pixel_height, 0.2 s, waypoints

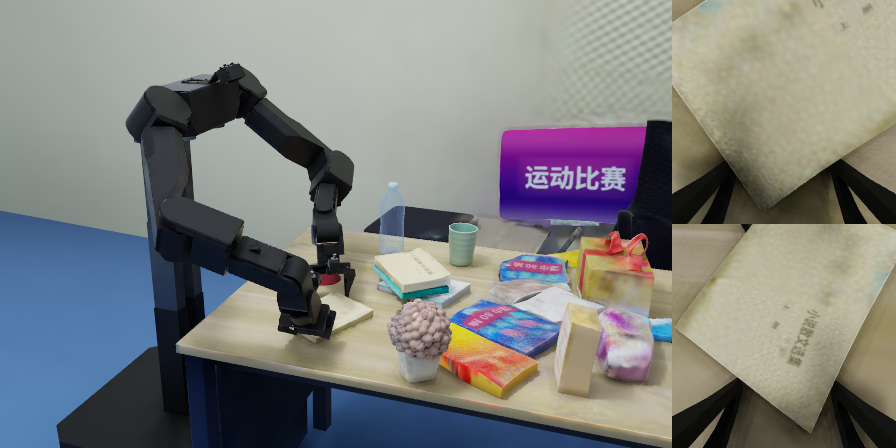R -55 806 1479, 17 81 56, 96 0 -29, 75. L -13 806 1659, 6 94 -34, -99 0 -16, 77. Camera 820, 0 34 94, 100 0 0

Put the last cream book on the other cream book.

R314319042503499499498 L332287045498501500497
